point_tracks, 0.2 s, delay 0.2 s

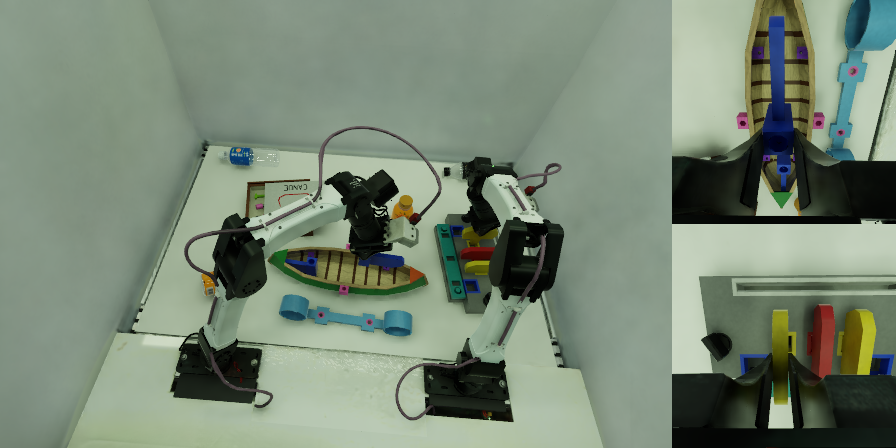R 420 18 1010, 54 45 71, 1 84 -54, 14. L 78 69 899, 38 57 73, -15 82 -56, 28. Camera 944, 2 -56 -83
0: (471.6, 210.1, 0.925)
1: (481.4, 225.2, 1.019)
2: (484.2, 235.3, 1.001)
10: (350.1, 224.3, 0.812)
11: (365.7, 259.3, 0.886)
12: (367.5, 243.2, 0.912)

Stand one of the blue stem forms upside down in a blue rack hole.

0: (470.5, 213.3, 0.932)
1: (481.1, 230.8, 1.021)
2: (482.8, 236.6, 1.010)
10: (350.2, 224.5, 0.812)
11: (366.2, 254.7, 0.894)
12: (366.9, 248.0, 0.905)
